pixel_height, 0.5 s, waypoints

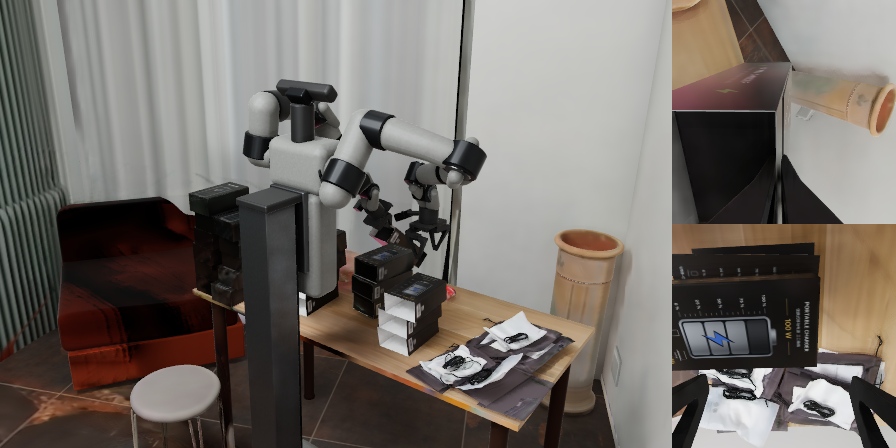R 264 692 1669, 0 100 -2, 67 2 74, 89. L 186 753 2041, 51 72 47, 58 -69 43, 3. Camera 969, 0 34 94, 100 0 0

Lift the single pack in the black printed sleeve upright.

R426251277500500500500 L387203297479466478497
